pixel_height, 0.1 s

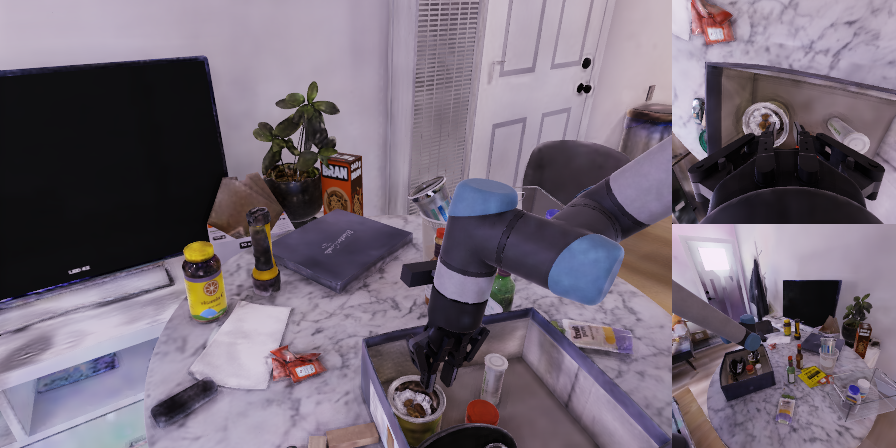R 139 495 475, -13 99 -5, 91 14 40, 28. Camera 582, -1 44 90, 100 3 0

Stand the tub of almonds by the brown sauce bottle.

R438384071500500499501
